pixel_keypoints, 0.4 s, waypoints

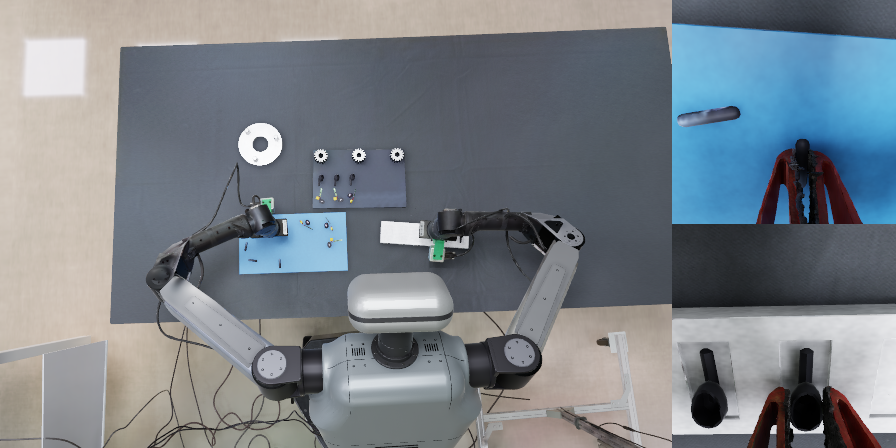R 294 25 1461, 0 14 99, -100 -8 1, 13. L -196 26 1475, -1 14 99, 100 -8 2, 5. Camera 1482, 0 -13 -99

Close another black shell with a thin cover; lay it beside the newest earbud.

R606501484596509486589508484 L430501482442508482437508484
